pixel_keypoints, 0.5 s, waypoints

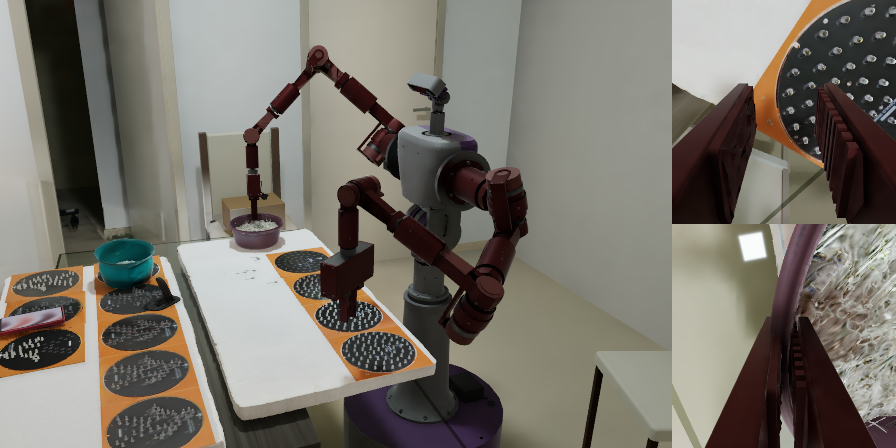R -307 -31 2298, 3 99 11, 18 10 -98, 3. L 28 215 1452, 0 94 34, 56 -29 78, 24. Camera 832, 0 -94 -34

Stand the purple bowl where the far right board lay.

R418442500419488505419489495 L512566500516630498508639502
